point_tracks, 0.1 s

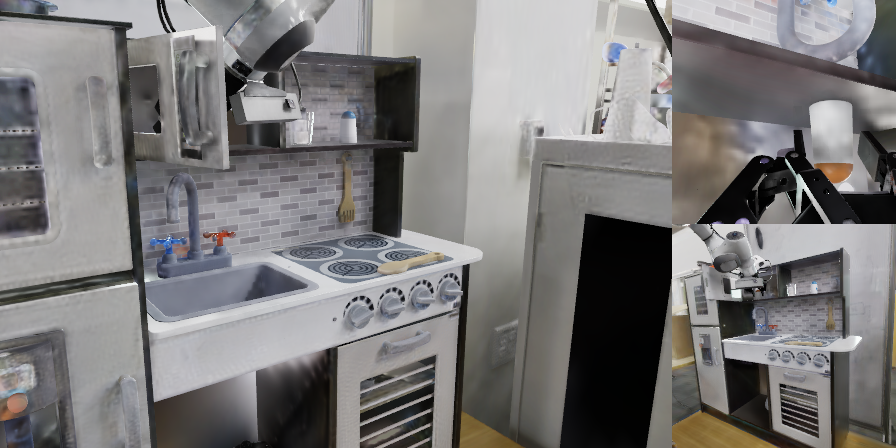R -253 -149 842, -70 49 51, -50 18 -85, 50. Camera 273, 0 -98 -21
0: (219.3, 80.0, 0.780)
1: (190.2, 127.9, 0.872)
2: (156.5, 129.1, 0.812)

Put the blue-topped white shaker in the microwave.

0: (229.9, 70.5, 0.768)
1: (199.4, 120.2, 0.860)
2: (165.7, 120.9, 0.800)
